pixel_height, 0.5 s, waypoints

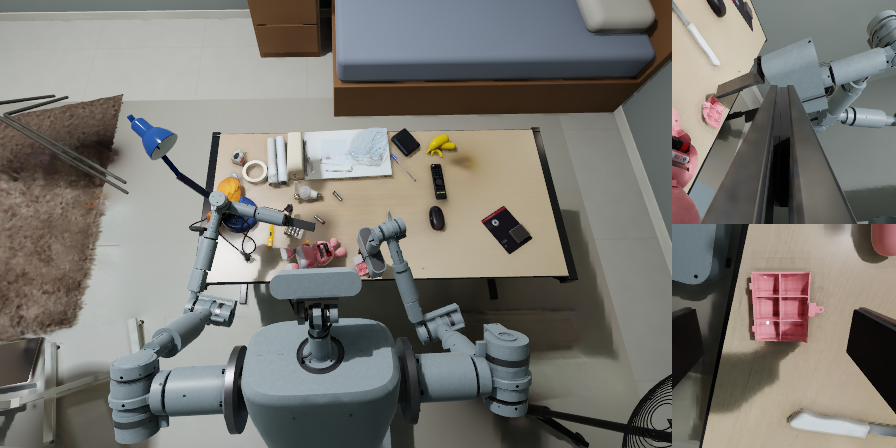R 116 1330 366, -2 100 0, -33 -1 94, 88. L -83 1186 455, 97 14 -21, 5 -93 -36, 0. Camera 1402, 0 93 37, 100 0 0

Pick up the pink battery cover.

R367264069501501498500 L311226218502502494500
